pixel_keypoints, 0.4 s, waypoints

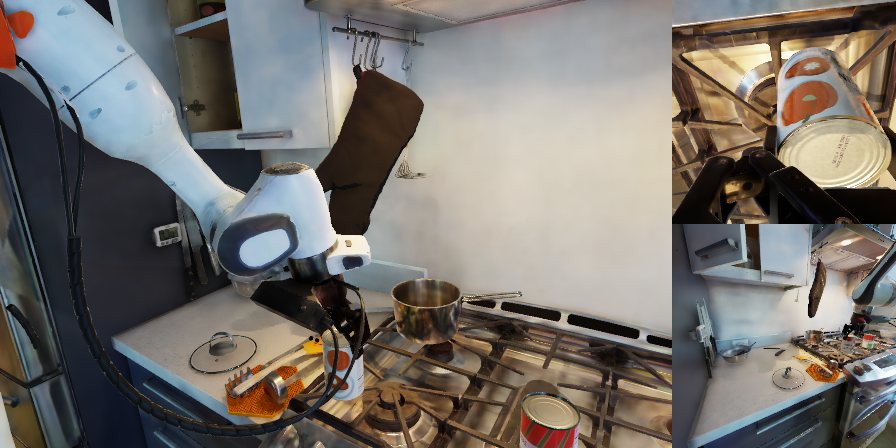R 12 219 724, 24 87 43, -72 -14 68, 73. Camera 568, -8 -96 -26

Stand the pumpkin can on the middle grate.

R588629389617727402592705380
